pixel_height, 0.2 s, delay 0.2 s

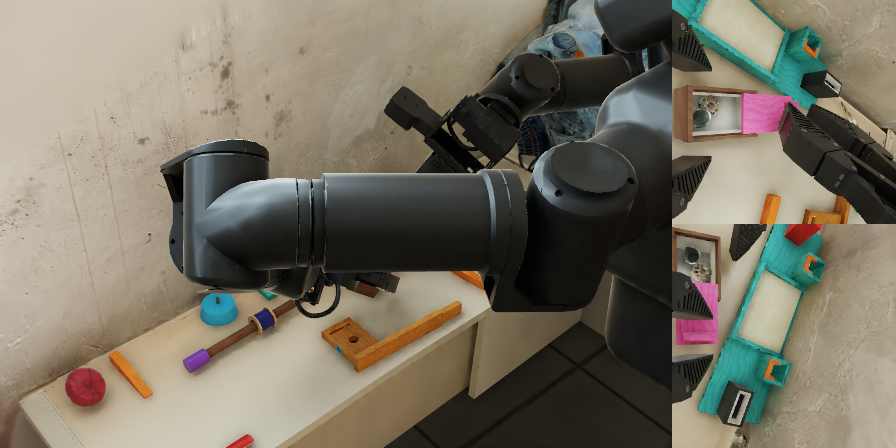R 92 833 1085, -45 86 22, 45 1 89, 33. L 43 874 1000, 32 71 63, 89 0 -45, 78. Camera 904, 0 61 79, 100 0 0

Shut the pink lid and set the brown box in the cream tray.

R392226060499499500467 L365279019500499500460
